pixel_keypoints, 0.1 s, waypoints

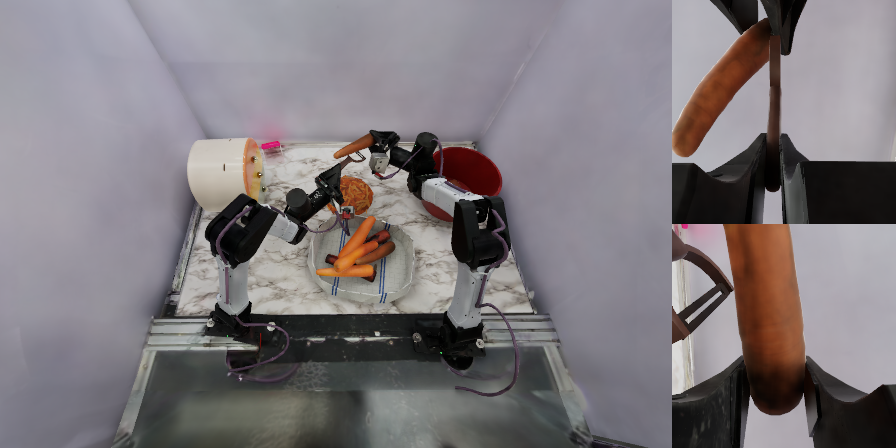R 110 -269 852, -86 -44 24, 14 -67 -72, 38. L 10 -171 844, 76 -64 14, 15 38 91, 10. Camera 853, 0 -49 -87

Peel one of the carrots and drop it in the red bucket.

R569395498534377481535369513 L474456503504423498503417509
